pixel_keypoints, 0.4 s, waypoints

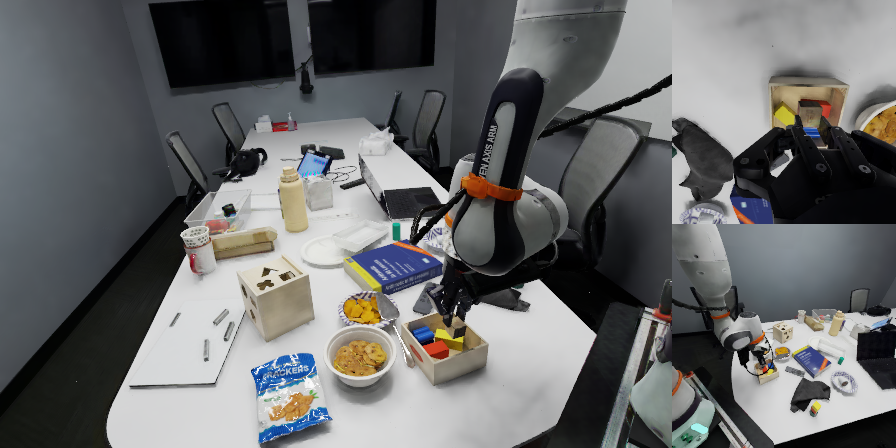R 241 193 725, 3 88 48, -94 18 -28, 29. Camera 618, -9 -90 -42

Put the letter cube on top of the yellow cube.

R661501634656568617649571627
